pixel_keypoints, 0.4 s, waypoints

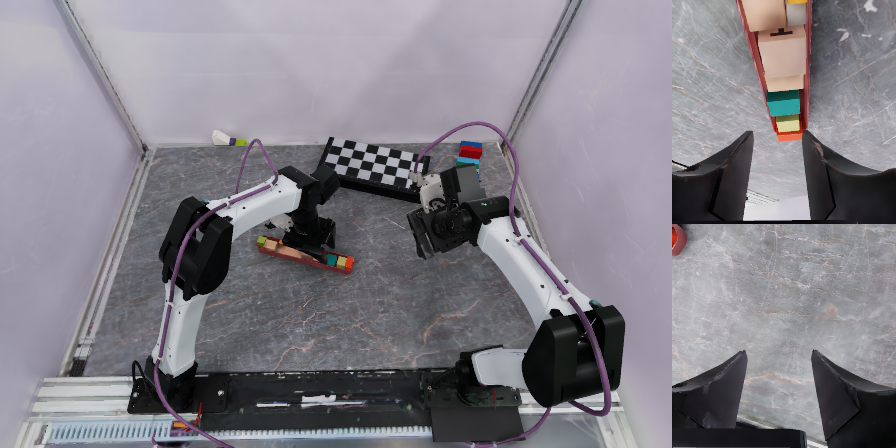R 210 46 886, -22 12 97, 89 -37 25, 58. L -25 69 977, 7 56 83, 37 -78 50, 39. Camera 906, 0 -57 -82

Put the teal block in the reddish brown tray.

R622525500578542499609520501 L461490438475515449454544452
